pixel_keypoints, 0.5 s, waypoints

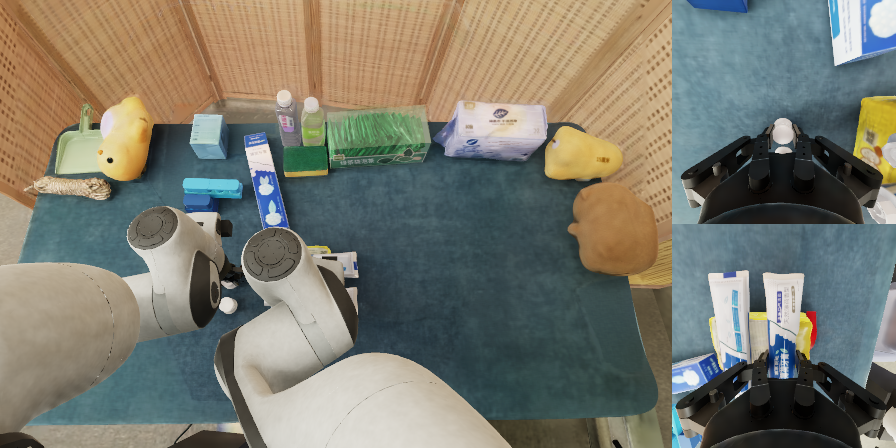R -76 150 739, -1 35 94, 0 94 -35, 38. L -236 122 816, 4 36 93, 100 -4 -3, 28. Camera 831, 1 -35 -93

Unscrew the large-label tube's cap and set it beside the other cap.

R456595497463605488462621506 L373562496398583497388583496
